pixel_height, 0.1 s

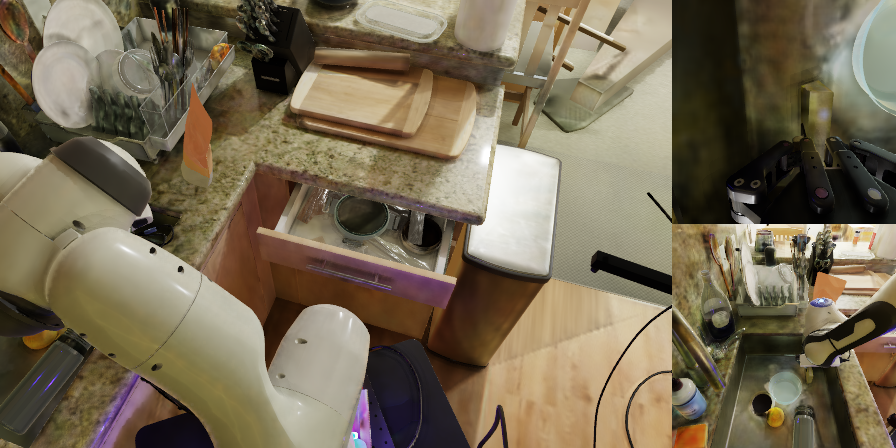R -460 957 587, 1 100 0, -96 1 29, 11. Camera 1003, 1 80 61, 100 -1 0

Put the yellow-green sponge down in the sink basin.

R136271041499500501489
